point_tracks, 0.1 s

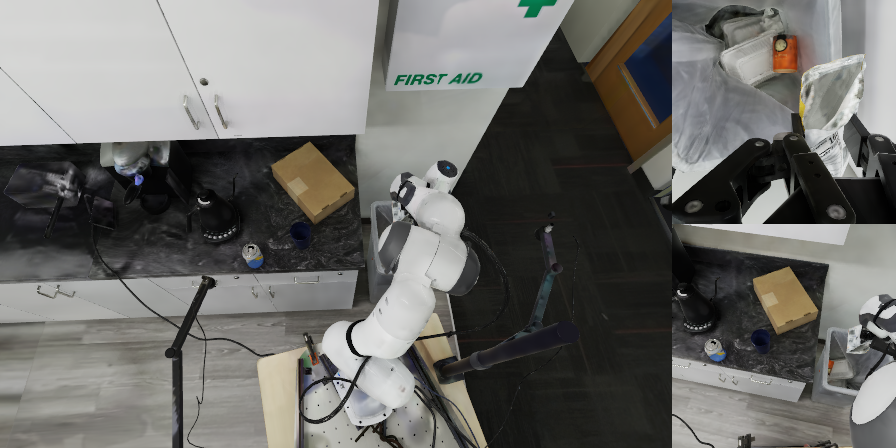R 296 -45 1402, -14 37 92, -98 -16 -8, 35. Camera 1356, 0 -44 -90
0: (421.7, 199.5, 1.292)
1: (417.5, 213.7, 1.405)
2: (404.1, 211.5, 1.400)

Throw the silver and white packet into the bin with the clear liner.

0: (425.7, 202.0, 1.295)
1: (417.7, 215.4, 1.406)
2: (412.7, 214.8, 1.404)
